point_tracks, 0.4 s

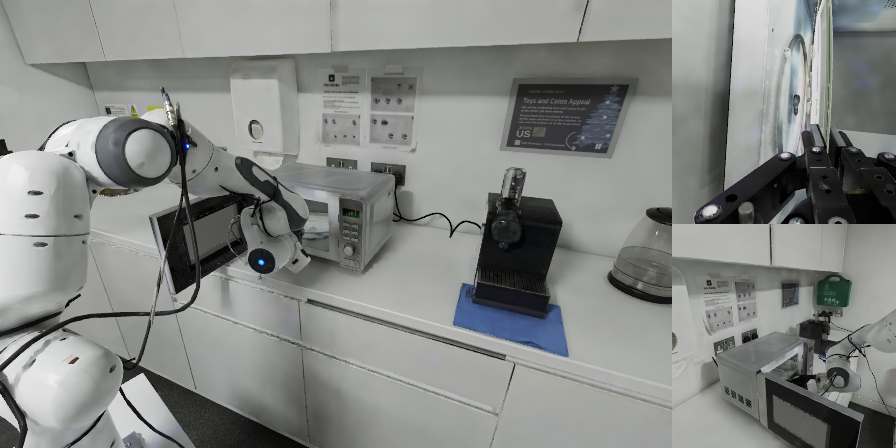R -120 29 1128, 18 -18 97, 3 -98 -18, 8. Camera 580, -1 -91 -42
0: (290.1, 240.3, 1.012)
1: (301.0, 236.4, 1.131)
2: (301.1, 228.5, 1.126)

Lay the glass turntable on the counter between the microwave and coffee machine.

0: (288.0, 238.3, 1.001)
1: (299.1, 232.8, 1.118)
2: (299.2, 227.0, 1.114)
